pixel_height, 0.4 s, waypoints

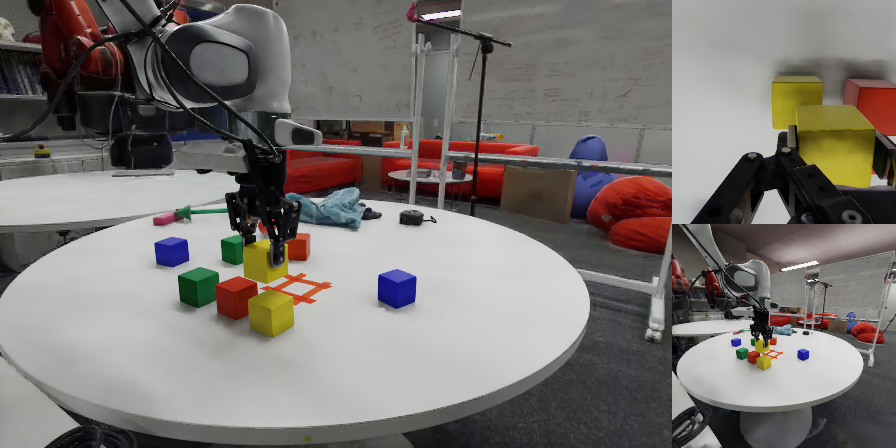R -111 216 597, -1 100 -3, -81 1 59, 51. Camera 322, 0 26 96, 100 0 0

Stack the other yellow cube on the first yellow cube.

R267267097503498499460
